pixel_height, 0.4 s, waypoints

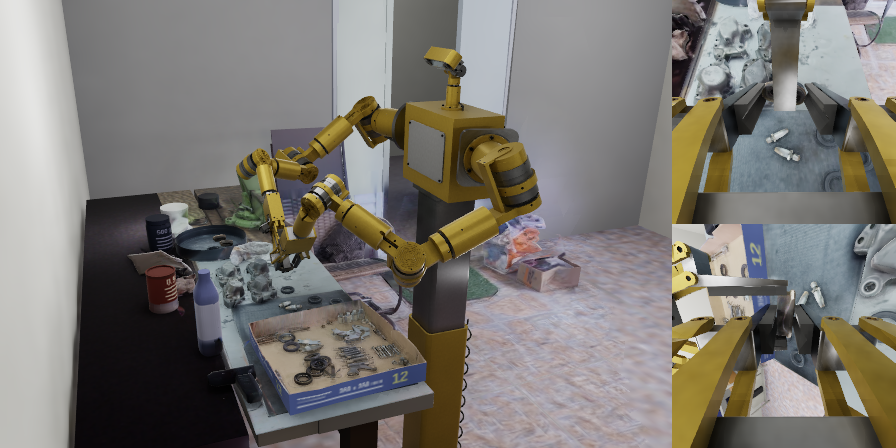R -150 747 1686, 24 71 -66, -24 70 67, 16. L -148 741 1679, -24 71 66, 94 0 35, 42. Camera 869, 0 34 94, 100 0 0

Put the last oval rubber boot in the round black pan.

R286266122500499501486 L286265128500500500518
